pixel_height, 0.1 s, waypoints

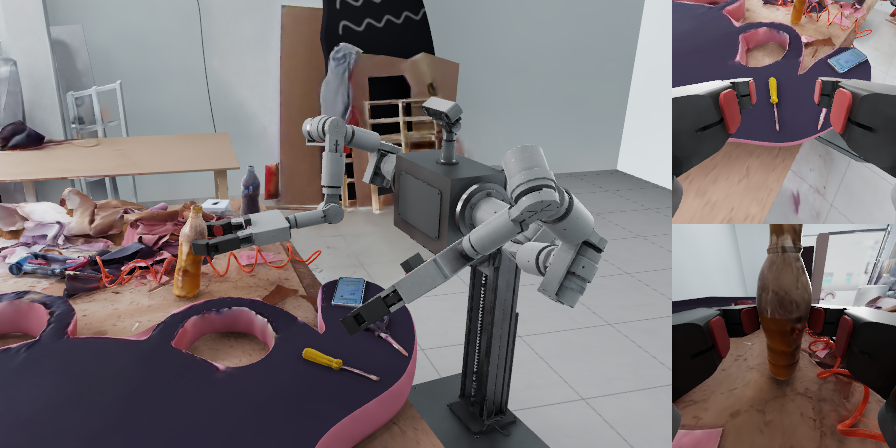R -430 659 1647, -95 10 -29, -29 3 96, 55. L 70 594 1096, -55 68 49, 66 0 75, 106. Base. Head 0 35. Camera 831, 0 34 94, 100 0 0

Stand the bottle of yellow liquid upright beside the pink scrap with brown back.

R201236189501487499490 L370311237499499501500 B500500502 E500498
